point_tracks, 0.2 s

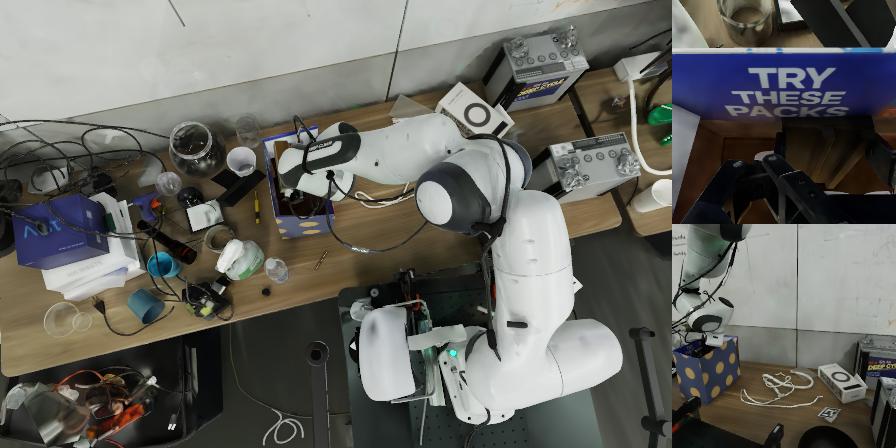R -158 -107 1231, -56 30 77, -17 -95 25, 65. Camera 1309, 0 -25 -97
0: (302.7, 171.8, 1.138)
1: (284.4, 201.5, 1.220)
2: (280.3, 174.5, 1.241)

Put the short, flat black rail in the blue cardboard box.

0: (303.6, 171.5, 1.138)
1: (285.9, 203.3, 1.219)
2: (281.2, 172.5, 1.243)
